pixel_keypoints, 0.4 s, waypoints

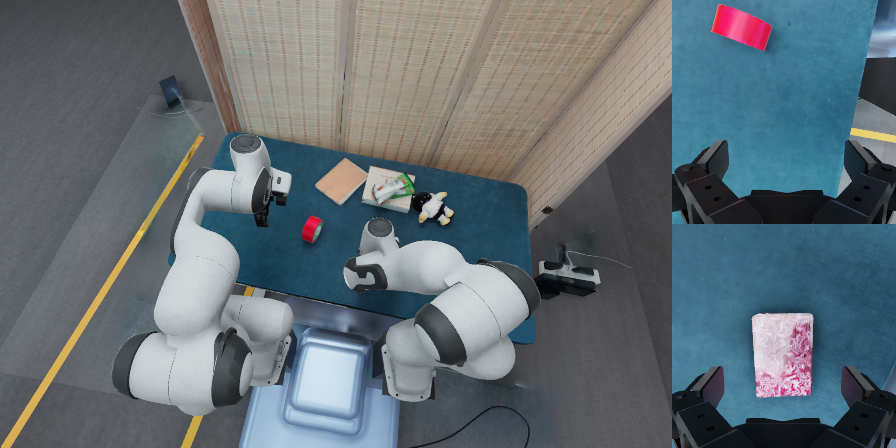R 116 157 1224, -2 45 89, 11 89 -45, 85. L -214 -38 1062, -3 45 89, -9 89 -45, 85. Camera 1244, 2 -46 -89

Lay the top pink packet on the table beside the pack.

R533549515528548513532588514
